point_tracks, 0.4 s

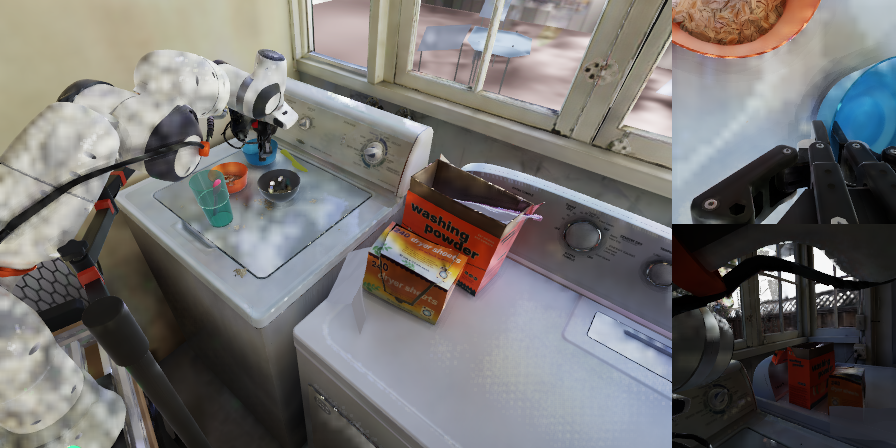R -235 -214 1181, -23 60 77, -29 -79 54, 3. Camera 685, 0 -74 -67
0: (265.2, 126.5, 1.089)
1: (262.8, 159.3, 1.175)
2: (261.5, 154.2, 1.187)

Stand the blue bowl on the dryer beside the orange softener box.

0: (262.1, 108.7, 1.049)
1: (259.5, 143.7, 1.135)
2: (258.3, 139.2, 1.146)
